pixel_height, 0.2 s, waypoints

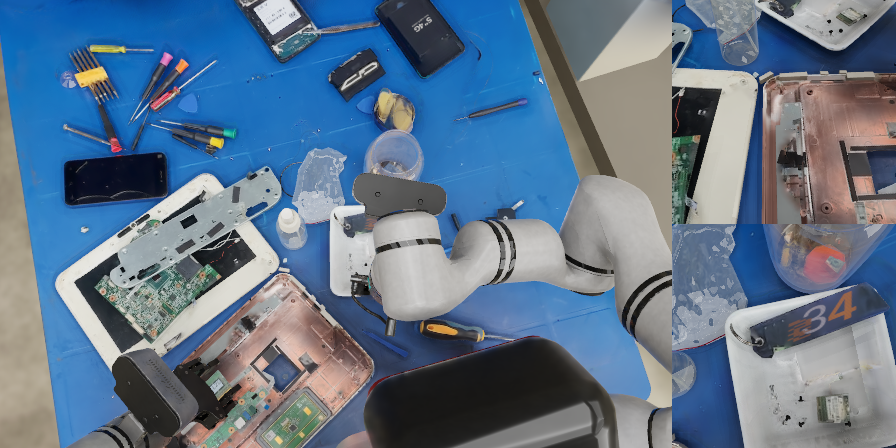R 64 885 115, 0 100 3, 99 0 -16, 29. L -156 925 5, 41 84 36, 68 -1 -74, 40. Camera 959, 0 97 23, 100 0 0

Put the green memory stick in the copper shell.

R385282061519498497509 L201378065501498500499
